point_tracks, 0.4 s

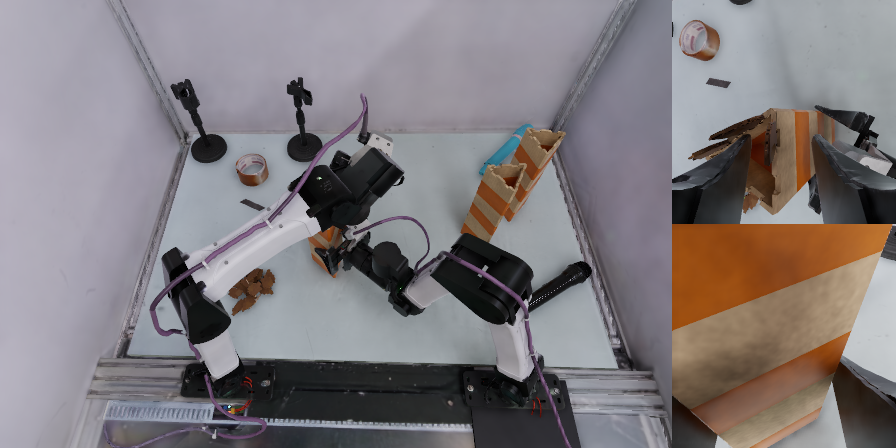R -15 37 999, -73 -54 42, 68 -63 37, 73. L 9 -64 836, 0 -36 93, 90 40 16, 43. Camera 963, -4 -53 -85
0: (367.9, 268.9, 0.949)
1: (316.2, 252.2, 0.982)
2: (342.9, 227.2, 1.017)
10: (341.5, 212.4, 0.724)
11: (354.7, 198.6, 0.841)
12: (326.1, 185.6, 0.831)

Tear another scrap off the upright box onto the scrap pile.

0: (369.1, 271.0, 0.953)
1: (318.7, 254.5, 0.991)
2: (343.4, 231.0, 1.023)
10: (342.1, 212.0, 0.725)
11: (354.3, 197.1, 0.841)
12: (325.4, 184.3, 0.830)
